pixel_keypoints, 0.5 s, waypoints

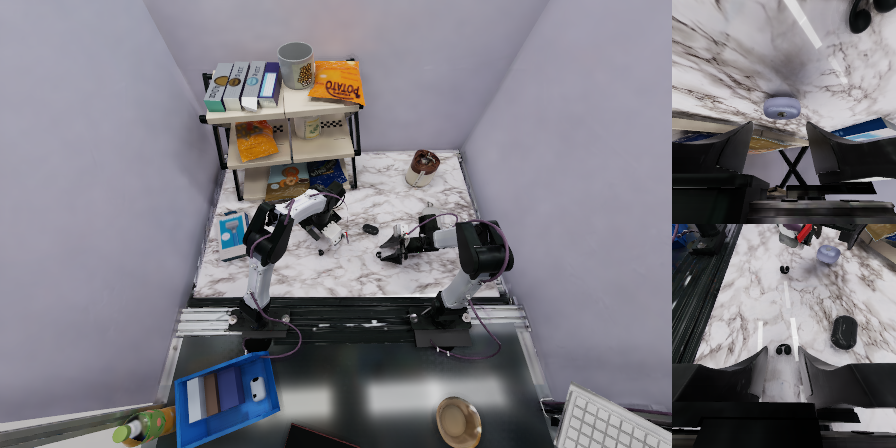R 178 105 1009, -96 11 25, 3 -87 49, 47. L -96 -13 1059, -16 37 92, -68 63 -37, 81. Camera 964, 0 -49 -87

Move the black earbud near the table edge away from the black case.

R577539505545553511545533505 L479476499466509498486482501
